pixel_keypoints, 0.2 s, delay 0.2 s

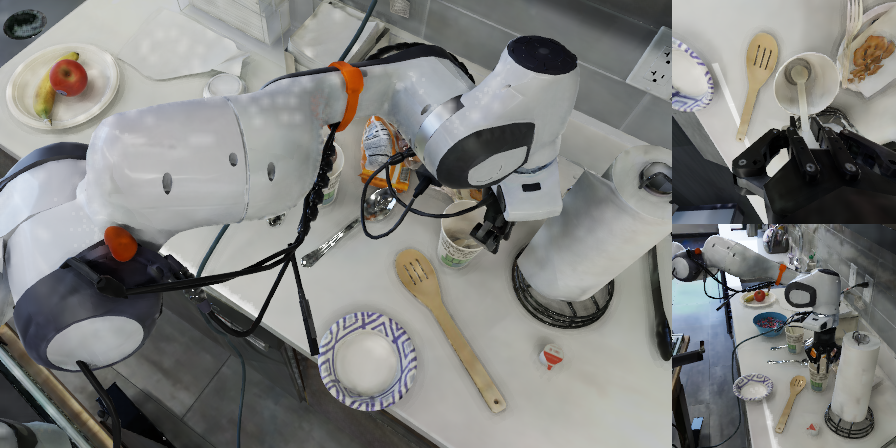R 245 23 811, 11 57 82, 68 -64 36, 28. Camera 862, 0 -46 -89

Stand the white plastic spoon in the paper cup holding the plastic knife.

R670448499656526506663514493
